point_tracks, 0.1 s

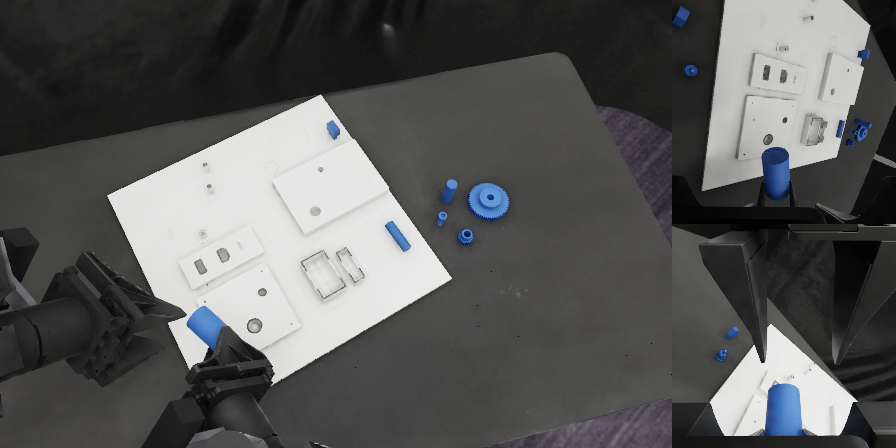R -137 146 672, -57 -62 54, 52 -78 -34, 30. L -188 118 614, 43 -10 90, 55 -76 -35, 51. Camera 780, 1 -42 -91
0: (273.7, 425.9, 0.607)
1: (213.2, 359.5, 0.681)
2: (232.0, 330.1, 0.664)
10: (71.9, 368.1, 0.507)
11: (179.6, 308.8, 0.602)
12: (150.8, 353.6, 0.627)

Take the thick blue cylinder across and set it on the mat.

0: (272.1, 425.1, 0.608)
1: (211.2, 355.0, 0.675)
2: (227.5, 331.8, 0.663)
10: (91.9, 367.3, 0.527)
11: (194.3, 313.3, 0.623)
12: (164.4, 358.3, 0.647)
